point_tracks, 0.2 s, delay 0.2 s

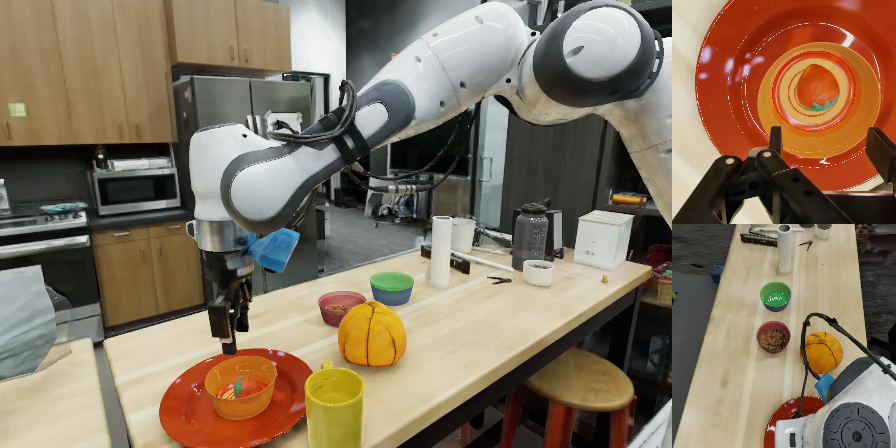R -165 191 652, 2 96 27, -7 27 -96, 65. Camera 463, -2 -97 -24
0: (229.7, 271.5, 0.620)
1: (243.9, 325.6, 0.693)
2: (228.0, 353.7, 0.611)

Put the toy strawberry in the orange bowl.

0: (232.1, 255.7, 0.610)
1: (247.1, 310.4, 0.692)
2: (227.5, 343.4, 0.588)
